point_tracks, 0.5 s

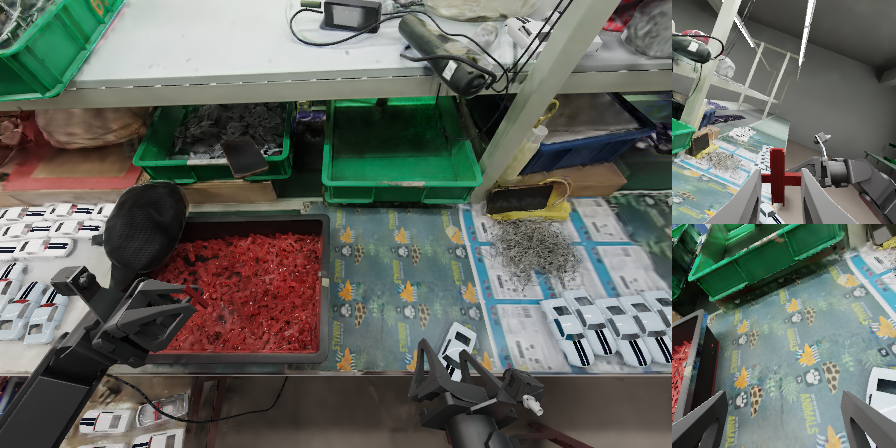R 162 192 412, -1 -56 83, 92 32 22, 71. L -186 97 351, 90 -37 -23, 4 60 -80, 24. Camera 634, -4 -52 -85
0: (480.1, 453.4, 0.313)
1: (418.8, 346.3, 0.402)
2: (469.4, 359.6, 0.422)
10: (120.9, 327.7, 0.378)
11: (182.5, 315.7, 0.333)
12: (195.7, 287.3, 0.368)

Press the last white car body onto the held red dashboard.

0: (482.6, 448.5, 0.334)
1: (441.5, 349.4, 0.440)
2: (495.7, 376.1, 0.434)
10: (120.8, 327.7, 0.378)
11: (184.7, 310.8, 0.339)
12: (193.8, 291.4, 0.363)
